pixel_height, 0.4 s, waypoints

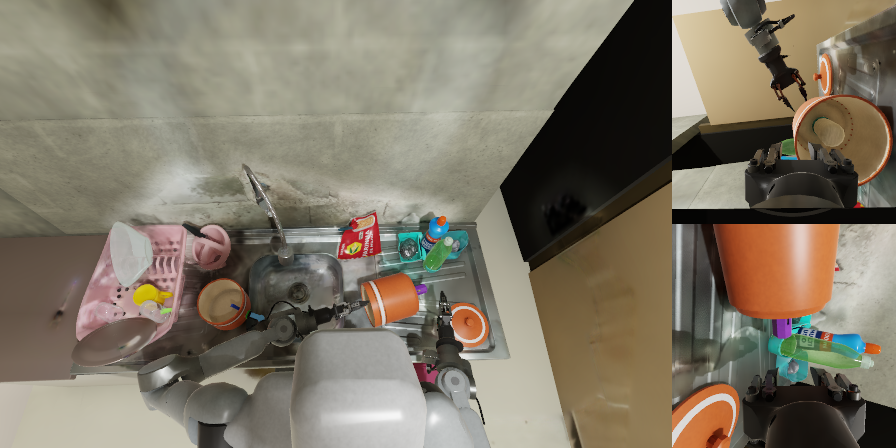R 376 1131 314, 15 38 91, -11 -91 40, 49. L 108 1101 288, 96 0 28, -3 99 10, 43. Camera 1378, 1 88 47, 100 -1 0

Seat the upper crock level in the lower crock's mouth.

R442298248500500500501 L380299277500500500499
